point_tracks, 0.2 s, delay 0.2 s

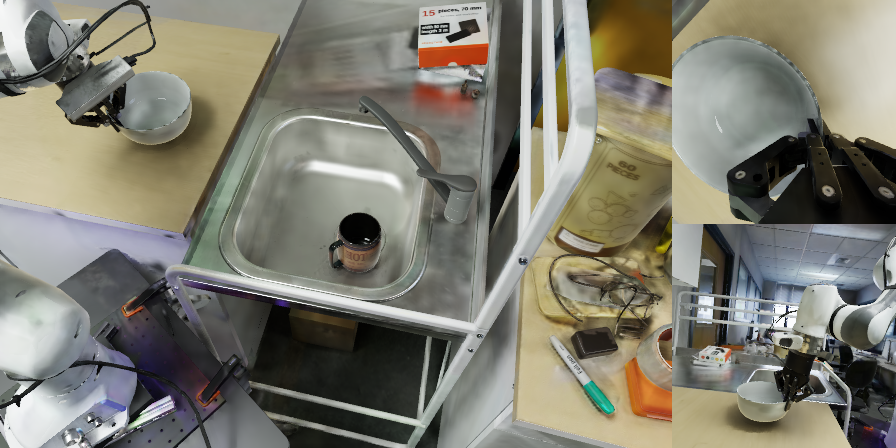R -451 -205 1040, 13 45 88, -72 66 -23, 7. Camera 809, 0 -57 -82
0: (82.6, 83.8, 0.934)
1: (121.4, 120.4, 1.043)
2: (110.9, 128.3, 1.037)

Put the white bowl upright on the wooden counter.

0: (68.5, 80.6, 0.935)
1: (108.3, 118.2, 1.043)
2: (100.3, 124.3, 1.039)
